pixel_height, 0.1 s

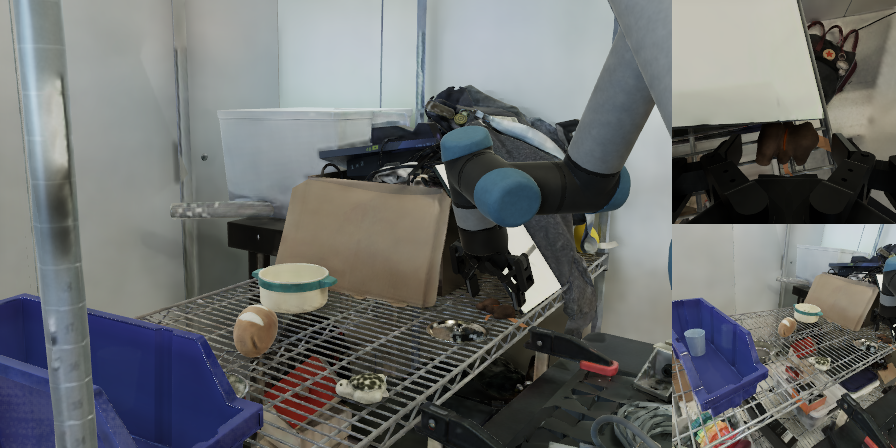R 272 335 1006, 27 93 25, 67 0 -74, 80. Camera 368, 0 20 98, 100 0 0

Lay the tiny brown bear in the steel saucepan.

R497302024499500500501
